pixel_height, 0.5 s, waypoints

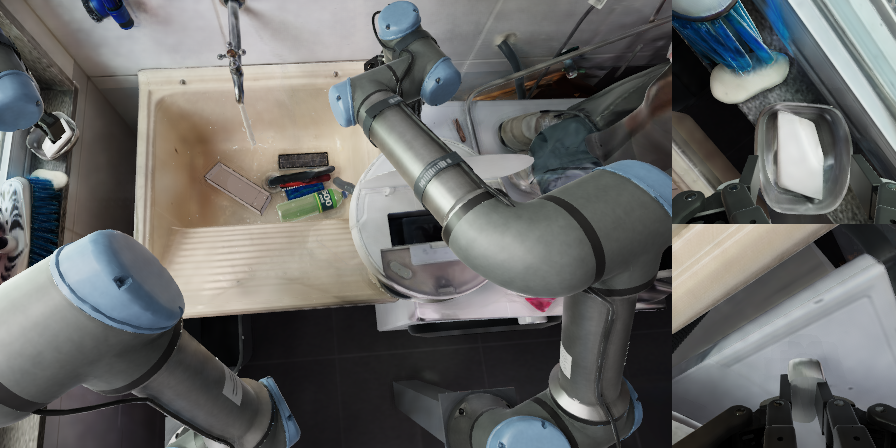R 225 934 521, 29 95 -13, 46 -2 89, 18. L -545 795 414, -20 98 -6, -83 -13 54, 63. Camera 980, 4 96 27, 100 -4 0

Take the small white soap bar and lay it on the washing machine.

R418127022495507494482 L041129186500500500501
